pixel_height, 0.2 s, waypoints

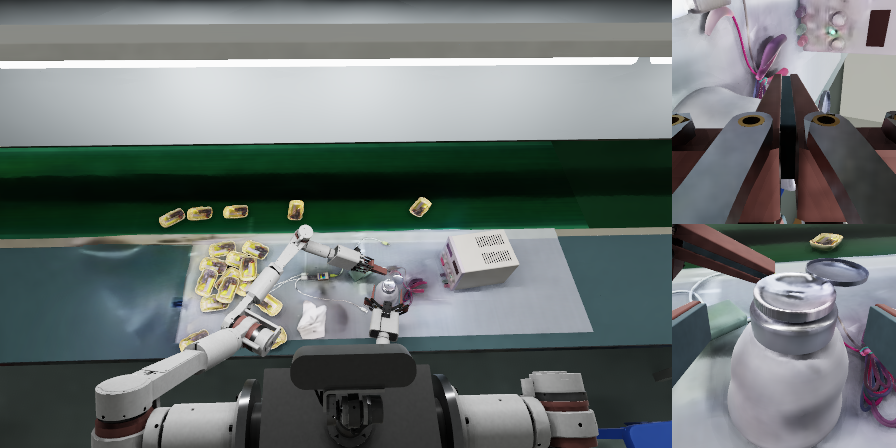R 192 1258 557, 17 31 94, 98 0 -18, 78. L 178 1254 621, 91 41 -12, 41 -91 -5, 0. Camera 1338, 1 84 54, 100 -2 0

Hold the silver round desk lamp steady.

R388287079500500500500 L387274076500500499500
